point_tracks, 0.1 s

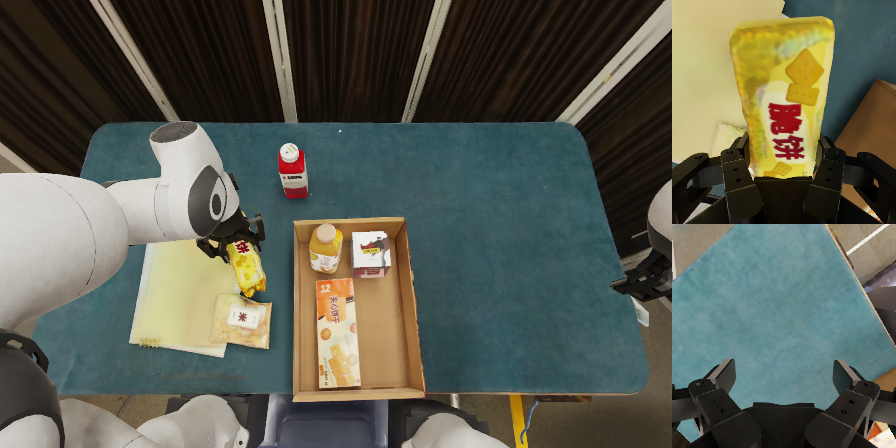R 459 62 567, 0 36 93, -59 75 -29, 85. L -205 63 793, 11 61 78, 93 -33 14, 53. Camera 870, 1 -36 -93
0: (702.3, 239.3, 0.455)
1: (641.1, 238.1, 0.582)
2: (617.3, 290.7, 0.552)
10: (223.0, 218.5, 0.699)
11: (258.3, 247.1, 0.798)
12: (226.0, 258.6, 0.788)

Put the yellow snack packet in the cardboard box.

0: (702.3, 239.5, 0.455)
1: (641.1, 238.1, 0.582)
2: (617.3, 290.9, 0.552)
10: (222.9, 217.8, 0.697)
11: (258.4, 246.4, 0.796)
12: (226.0, 257.9, 0.787)
